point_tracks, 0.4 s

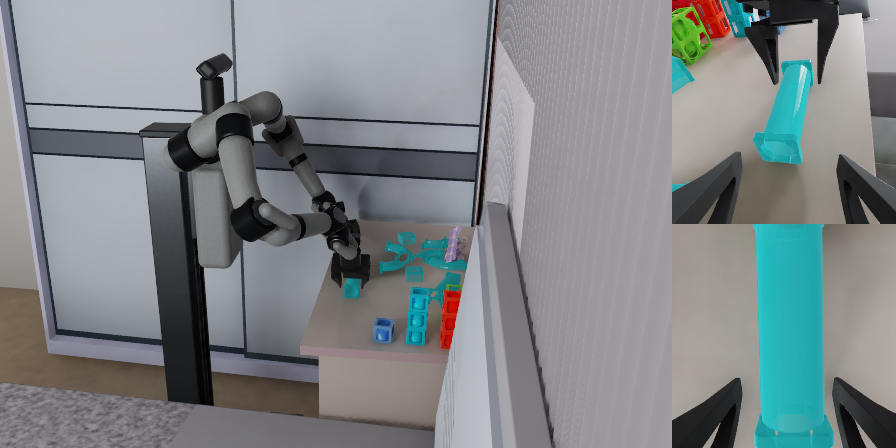R 43 168 1932, 4 71 70, 99 4 -9, 57. L 31 74 2066, 14 61 -78, -98 20 -2, 59. Camera 855, 0 -94 -34
0: (350.4, 254.8, 1.848)
1: (337.8, 283.4, 1.935)
2: (365.1, 284.6, 1.928)
10: (340.3, 224.1, 2.159)
11: (333.3, 251.4, 2.065)
12: (359.1, 246.0, 2.067)

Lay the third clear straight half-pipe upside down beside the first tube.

0: (351.6, 241.4, 1.831)
1: (339.3, 270.8, 1.920)
2: (368.0, 271.9, 1.911)
10: (340.2, 224.2, 2.160)
11: (333.1, 251.4, 2.065)
12: (359.3, 246.0, 2.067)
